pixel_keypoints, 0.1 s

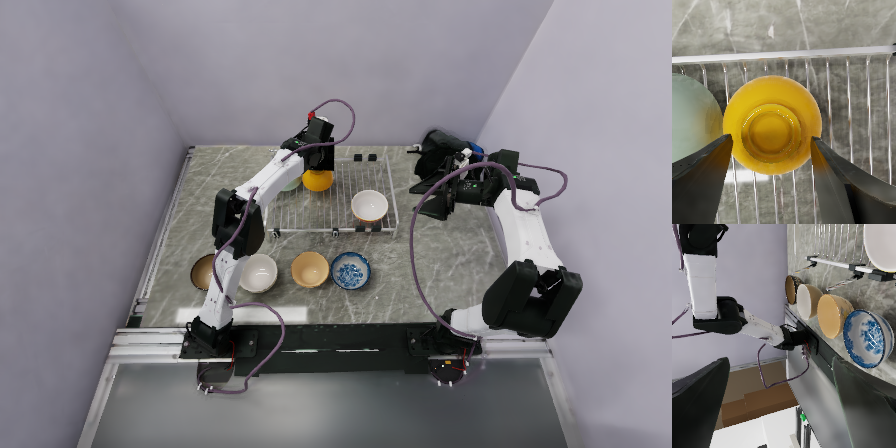R 205 -65 721, -89 -17 43, 31 48 82, 86. L -63 -201 958, 2 -27 96, 100 4 -1, 64. Camera 855, 2 -51 -86

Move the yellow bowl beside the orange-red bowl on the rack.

R634471500580441496583478504 L478419521492414518470414518
